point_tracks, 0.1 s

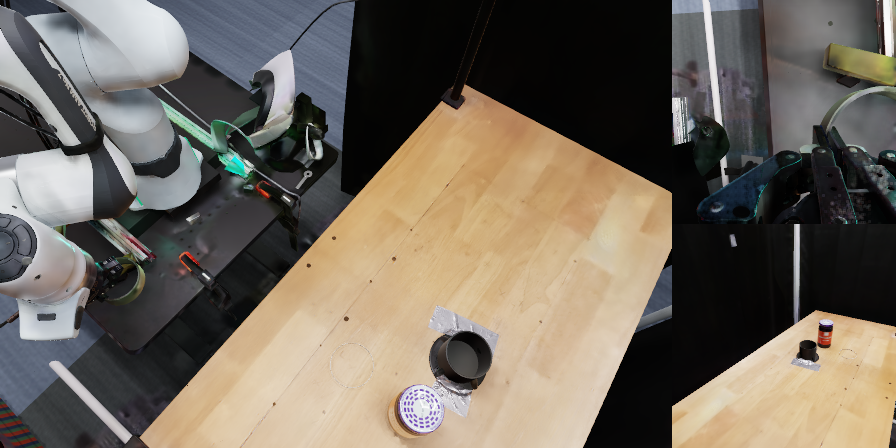R -419 125 762, -21 30 93, 67 -65 36, 4. Camera 807, 1 -47 -88
0: (75.1, 283.0, 0.650)
1: (93.4, 299.6, 0.758)
2: (105.3, 290.0, 0.766)

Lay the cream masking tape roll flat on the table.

0: (74.4, 282.3, 0.649)
1: (93.9, 298.4, 0.757)
2: (104.0, 290.1, 0.765)
